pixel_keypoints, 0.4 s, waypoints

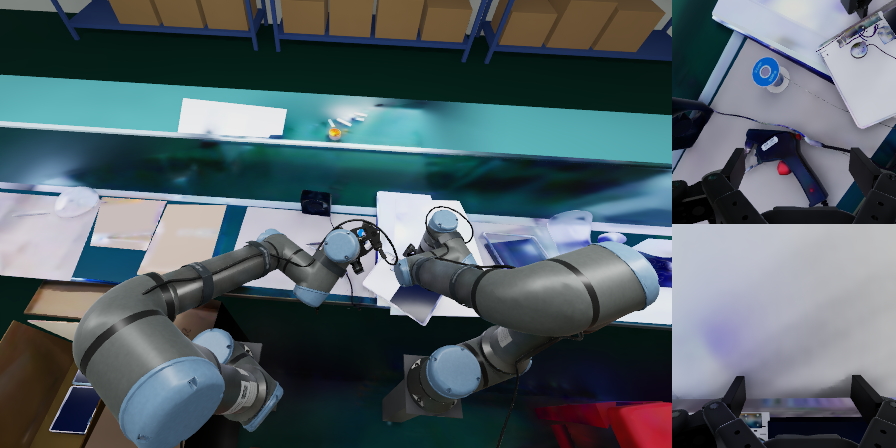R 303 168 1188, -2 57 82, 80 50 -33, 88. L 47 86 1036, 12 13 98, 45 88 -17, 87. Camera 1079, 2 -57 -82

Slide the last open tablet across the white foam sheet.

R588553487566563490594591485 L511538500523565499506516501
